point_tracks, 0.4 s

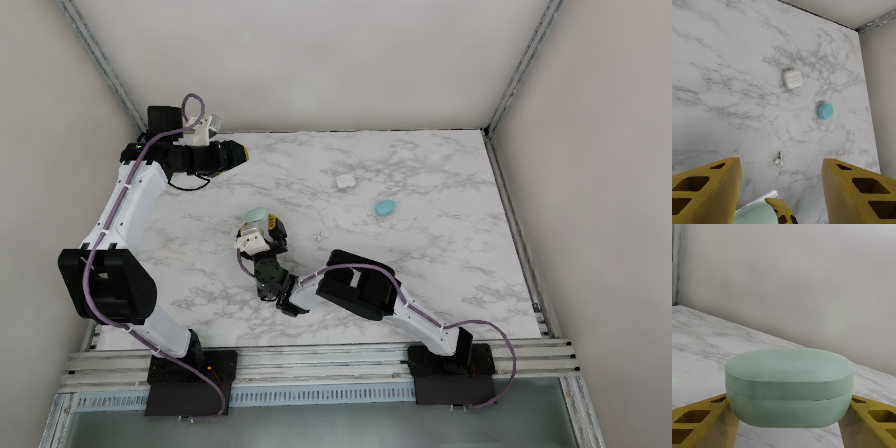R -194 -8 940, -21 -89 42, 94 -29 -16, 57. L -228 -151 871, 62 -12 78, 76 -19 -63, 45. Camera 938, 1 -50 -87
0: (266.0, 264.6, 0.890)
1: (246.4, 225.3, 0.946)
2: (273.7, 216.4, 0.934)
10: (193.4, 159.5, 0.778)
11: (248.2, 156.3, 0.851)
12: (232.0, 164.4, 0.892)

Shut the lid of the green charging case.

0: (287.4, 249.5, 0.884)
1: (273.6, 209.0, 0.939)
2: (286.8, 204.7, 0.934)
10: (192.5, 151.3, 0.778)
11: (249.2, 145.9, 0.840)
12: (234.6, 152.8, 0.886)
